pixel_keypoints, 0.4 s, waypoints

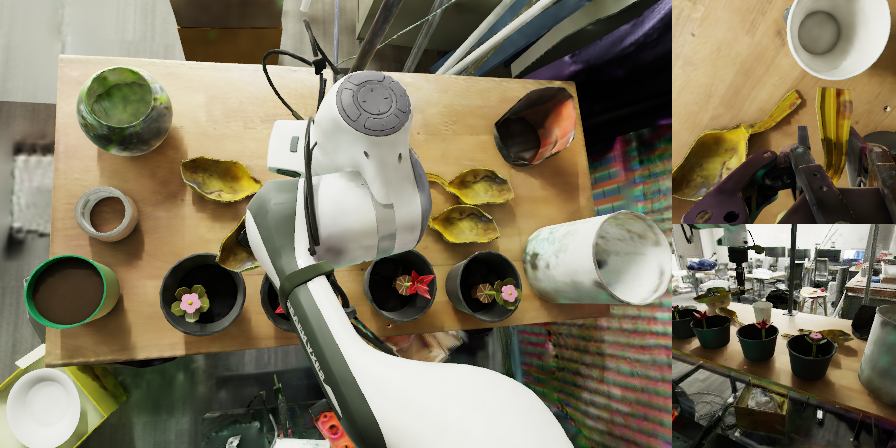R -31 -55 695, -18 15 97, 59 81 -1, 27. Camera 842, 21 -16 -97

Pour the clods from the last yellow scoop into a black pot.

R454482442462469455469483457
